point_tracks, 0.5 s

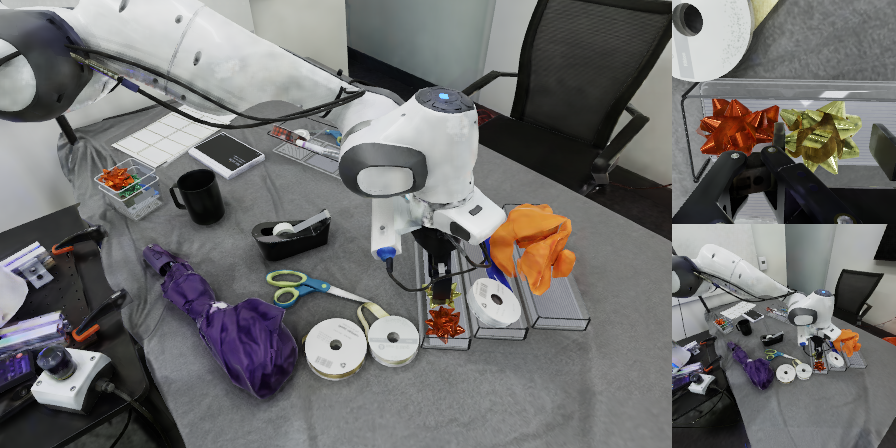R 176 105 716, 14 74 66, 11 -67 73, 65. Camera 614, -6 -73 -68
0: (439.2, 234.2, 0.637)
1: (439.3, 304.2, 0.685)
2: (435.6, 266.1, 0.747)

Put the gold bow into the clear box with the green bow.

0: (441.1, 241.8, 0.648)
1: (442.9, 309.4, 0.697)
2: (438.7, 271.5, 0.758)
